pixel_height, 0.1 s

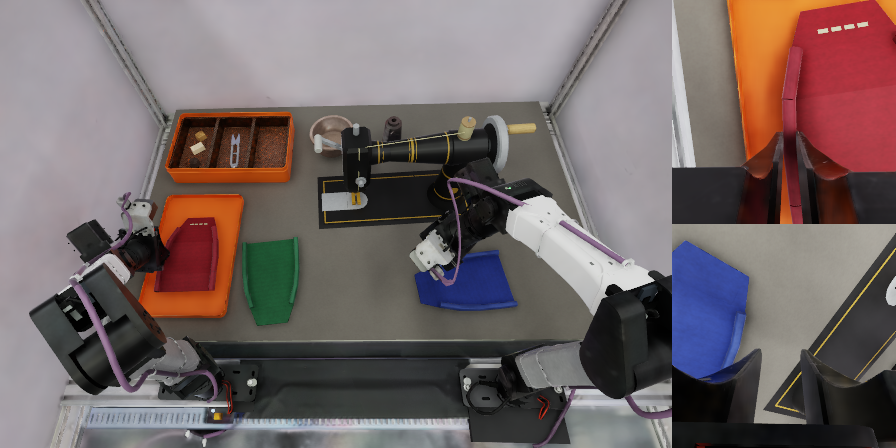R 183 744 365, -49 87 3, -59 -35 73, 33. L -440 814 391, 8 68 73, 99 0 -11, 11. Camera 858, -3 87 49, 100 4 0

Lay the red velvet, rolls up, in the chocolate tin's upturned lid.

R436244113500500500499 L166252032505504501490
